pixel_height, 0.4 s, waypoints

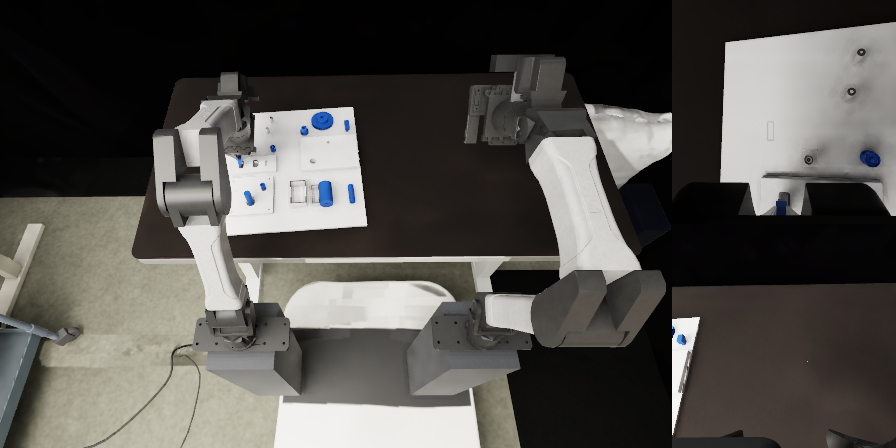R 287 612 528, -1 64 77, 100 1 0, 73. L -258 802 626, -19 88 44, 98 19 5, 7. Camera 848, -2 88 47, 100 2 0

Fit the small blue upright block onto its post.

R486134236500500500501 L247159034498503495493
